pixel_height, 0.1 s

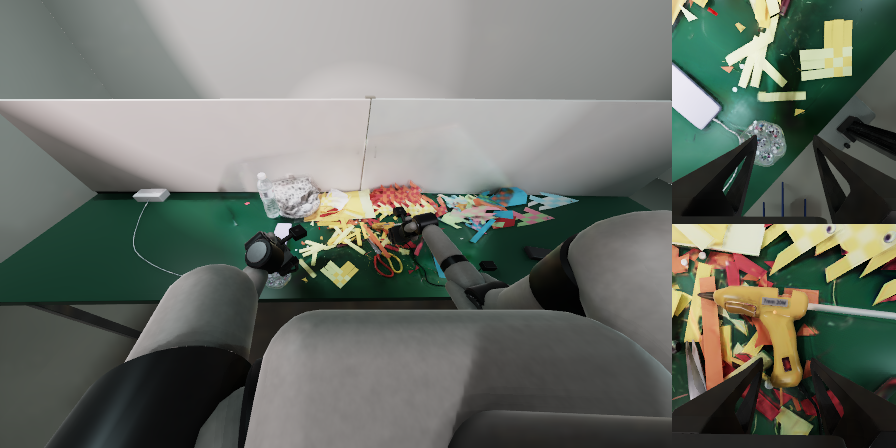R 266 641 535, -12 86 49, 97 1 24, 57. L -154 547 343, 26 94 22, 65 0 -76, 68. Base. Camera 658, 0 72 69, 100 0 0

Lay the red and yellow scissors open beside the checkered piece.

R396236020499500500501 L290262112500500500501 B500500500
